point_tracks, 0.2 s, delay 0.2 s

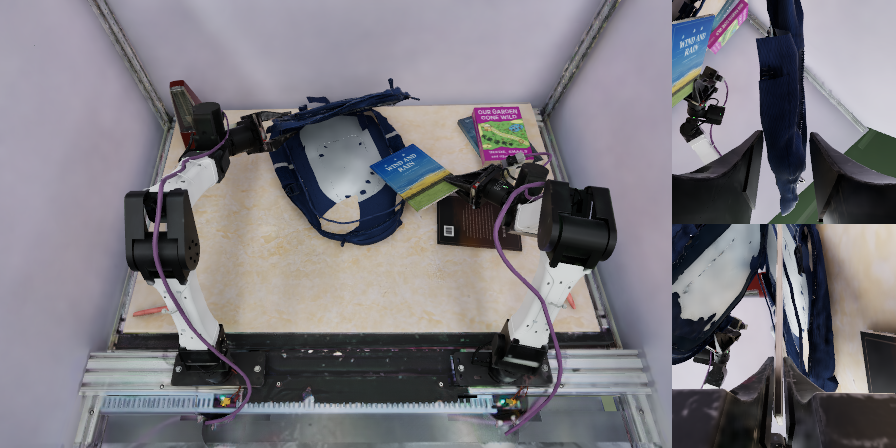R 291 -110 1035, -65 -49 57, 16 65 74, 7. L -113 -232 953, 76 -40 50, -28 -91 -31, 40. Camera 956, -3 -48 -88
0: (492.7, 202.3, 0.966)
1: (451.5, 176.5, 1.025)
2: (451.0, 184.3, 1.045)
10: (242.0, 140.0, 0.893)
11: (283.3, 111.7, 0.944)
12: (291.3, 136.9, 0.963)

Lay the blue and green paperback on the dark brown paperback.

0: (500.1, 199.1, 0.949)
1: (459.8, 170.3, 1.005)
2: (459.0, 176.0, 1.021)
10: (241.9, 139.8, 0.893)
11: (284.9, 116.8, 0.948)
12: (289.6, 131.5, 0.958)
